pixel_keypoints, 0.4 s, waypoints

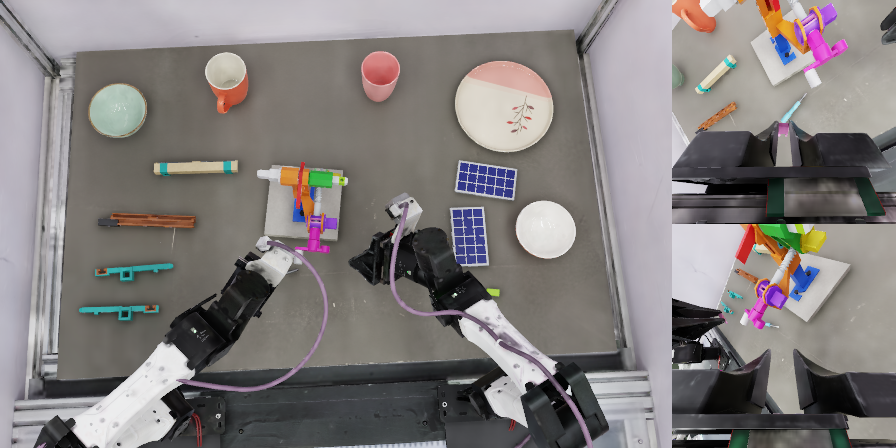R 48 60 1339, -74 -34 58, 67 -34 65, 34. L -145 93 1313, 26 -49 83, 83 55 7, 16. Camera 1441, 0 -26 -97

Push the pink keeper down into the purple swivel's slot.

R577585500515557498536539501 L416625490441542468430537469
